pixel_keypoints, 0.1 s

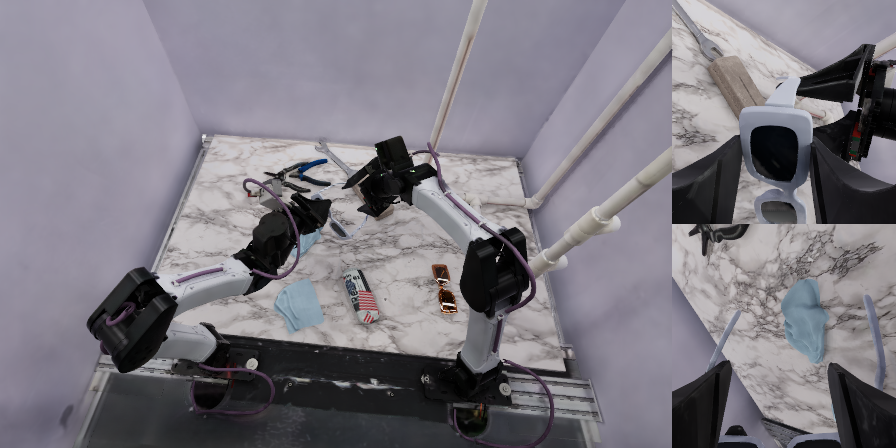R 51 -74 938, -38 -2 92, 57 78 25, 69. L -41 -49 868, 37 -75 55, 67 -20 -72, 45. Camera 923, 2 -54 -84

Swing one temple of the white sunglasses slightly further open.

R541453496509436495529478498 L463527500486469519481472482
